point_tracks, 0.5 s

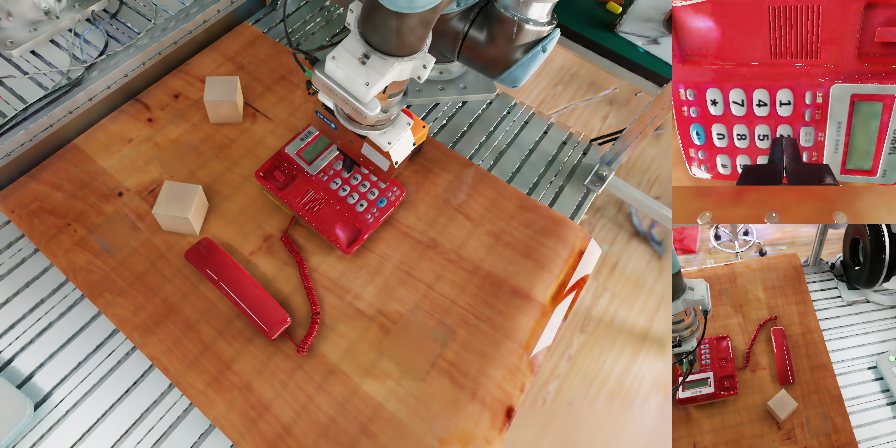R 22 -94 724, -15 40 91, -76 -64 15, 0. Camera 653, 3 -49 -87
0: (365.2, 120.4, 0.615)
1: (354.2, 169.5, 0.723)
2: (344.8, 161.8, 0.726)

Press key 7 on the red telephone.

0: (372.1, 151.5, 0.602)
1: (360.0, 196.9, 0.709)
2: (350.3, 189.0, 0.712)
